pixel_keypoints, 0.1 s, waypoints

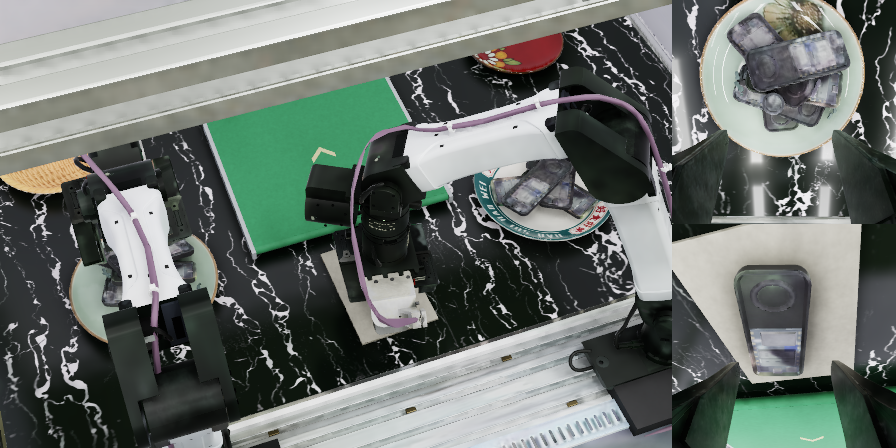R 58 57 1405, 1 61 79, -99 13 -9, 64. L -251 23 1306, -19 8 98, 94 -27 21, 78. Camera 1198, 0 -61 -80

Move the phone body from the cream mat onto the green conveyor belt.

R579417484607522474541505488 L300517500339511500259544500
